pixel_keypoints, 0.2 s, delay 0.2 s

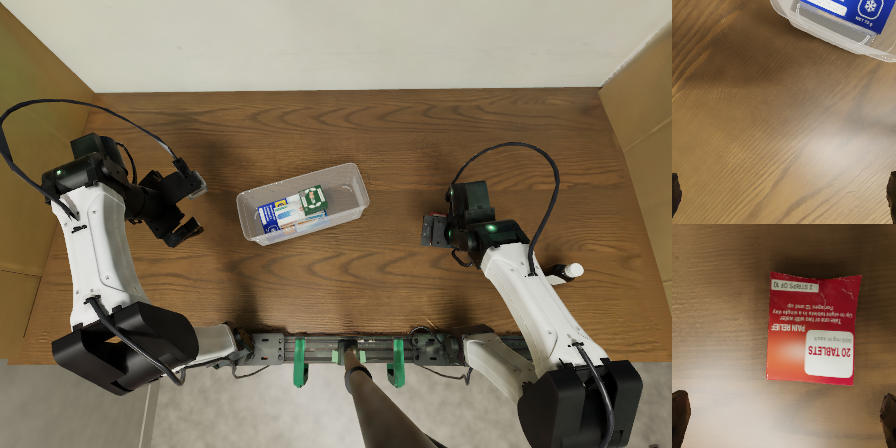R 261 17 761, 5 -3 100, 100 7 -5, 89. L -322 -22 682, 17 11 98, 65 74 -20, 94. Camera 838, -1 -32 -95

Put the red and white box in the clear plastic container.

R634521498592510498641516498 L307470500366515499334454501
